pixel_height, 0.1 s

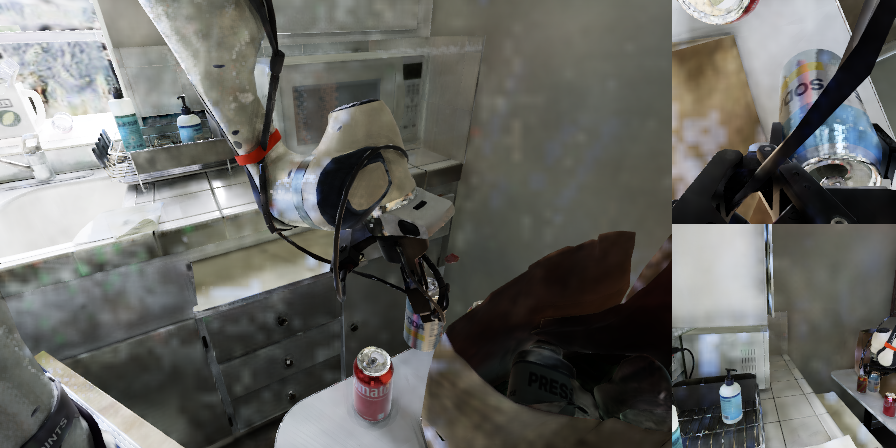R 138 401 420, 34 94 -5, 10 2 99, 62. Camera 576, -2 50 87, 100 3 0

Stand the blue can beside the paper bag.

R434322139501497500501
